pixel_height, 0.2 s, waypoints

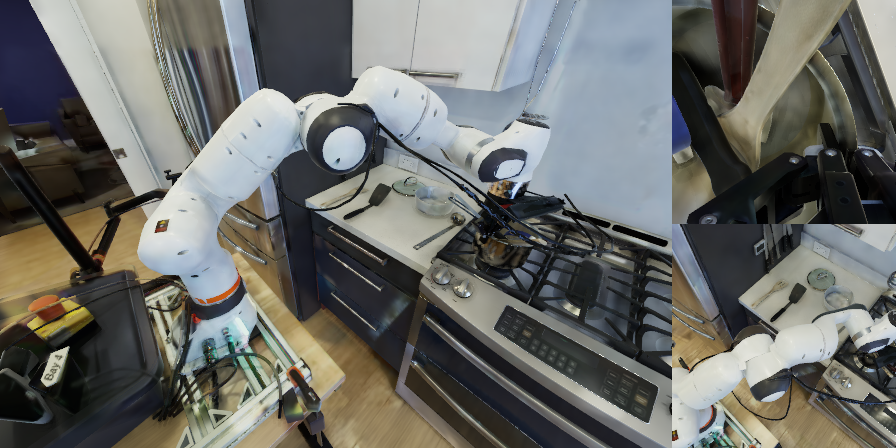R 445 500 608, 3 100 5, -95 5 -30, 5. Camera 634, -1 58 81, 100 2 0

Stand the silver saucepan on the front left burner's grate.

R487237133503498497495
